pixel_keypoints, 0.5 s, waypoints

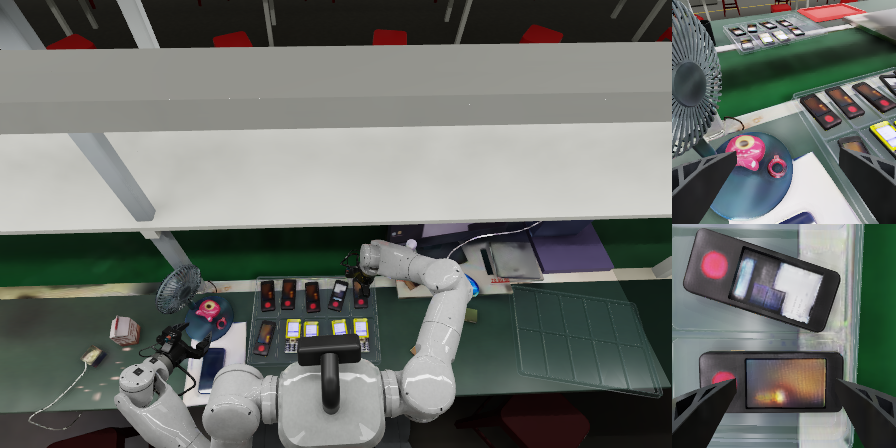R 98 245 1453, -18 55 82, -4 -83 55, 75. L -443 340 1182, 27 -32 91, 94 29 -17, 90. Camera 1391, 1 -56 -83

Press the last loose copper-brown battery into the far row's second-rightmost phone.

R543580492536617493535578496
